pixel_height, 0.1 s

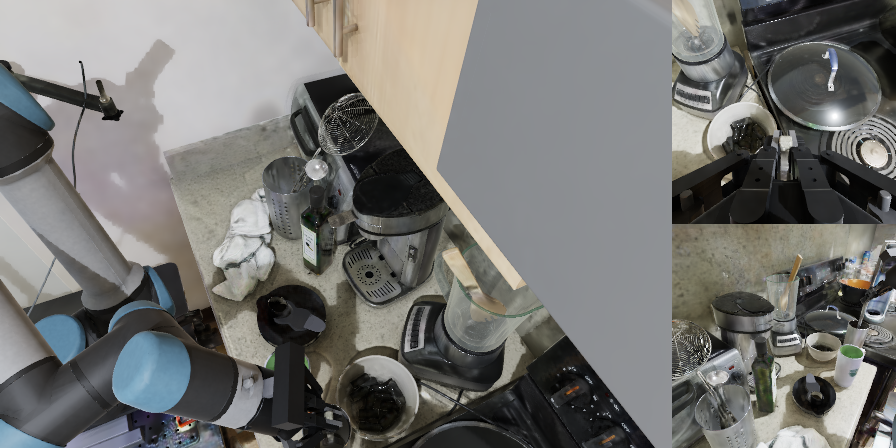R -10 700 171, 65 76 2, 3 -1 -100, 7. Camera 997, 0 81 59, 100 0 0

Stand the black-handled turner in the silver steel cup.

R324420254500500500493
